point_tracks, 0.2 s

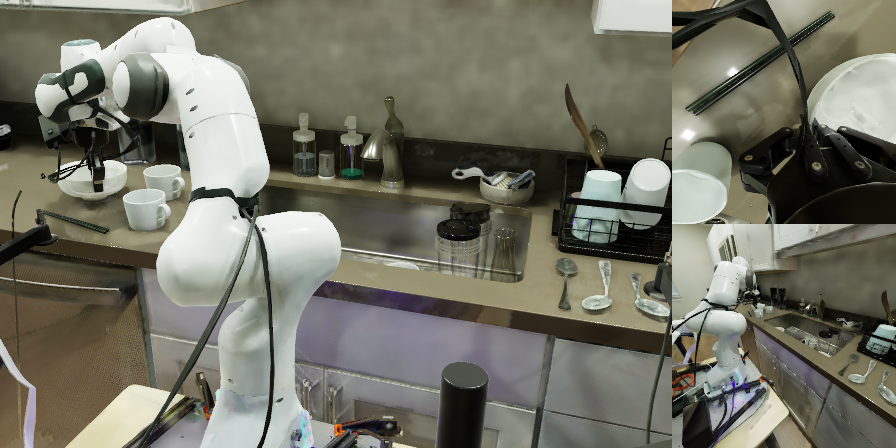R -563 -90 1560, -8 84 54, -44 -51 74, 7. Camera 604, 0 -92 -40
0: (92.0, 139.7, 1.496)
1: (98.9, 188.6, 1.550)
2: (96.9, 183.2, 1.570)

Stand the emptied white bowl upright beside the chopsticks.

0: (91.9, 139.7, 1.496)
1: (98.7, 188.2, 1.551)
2: (96.9, 183.4, 1.569)
